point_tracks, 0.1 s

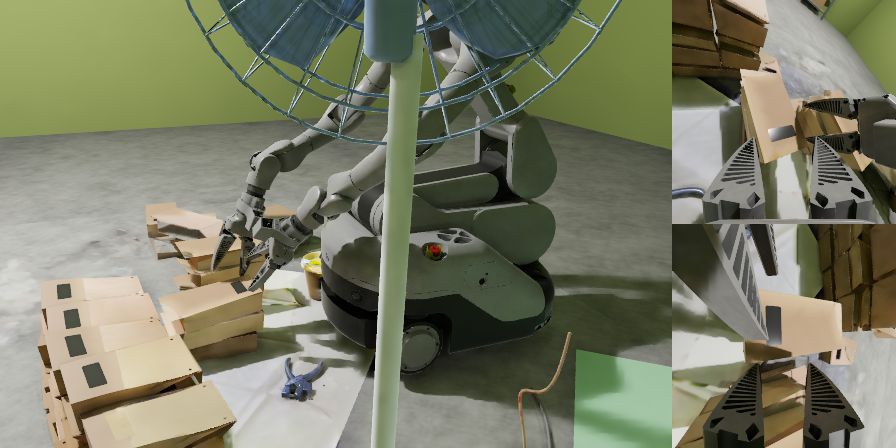R -323 136 1761, -35 93 13, -82 -24 -52, 82. L -239 137 1669, -62 57 54, -12 -75 65, 101. Camera 936, 0 -94 -34
0: (241.4, 232.3, 1.745)
1: (243.5, 272.7, 1.787)
2: (212.3, 265.9, 1.734)
10: (275.5, 249.2, 1.604)
11: (251.3, 255.6, 1.708)
12: (252.4, 289.8, 1.630)

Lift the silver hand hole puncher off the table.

0: (240.5, 228.3, 1.747)
1: (242.4, 268.6, 1.790)
2: (211.3, 261.6, 1.737)
10: (275.7, 247.5, 1.586)
11: (250.8, 254.6, 1.689)
12: (252.2, 288.6, 1.610)
